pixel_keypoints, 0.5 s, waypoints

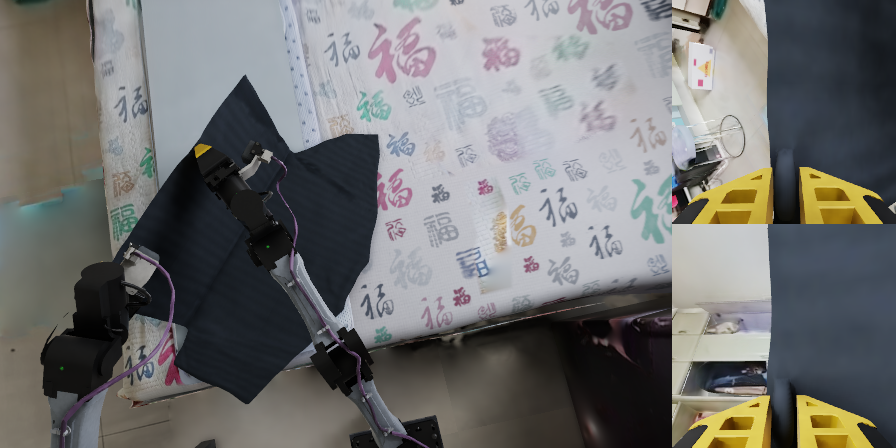R -263 -144 920, -63 -77 10, -9 20 98, 9. L -409 88 853, -36 -42 83, 66 51 55, 9. Camera 1200, 1 -22 -98

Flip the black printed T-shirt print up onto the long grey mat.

R406473426384383446387389438 L245608458263535447254524449
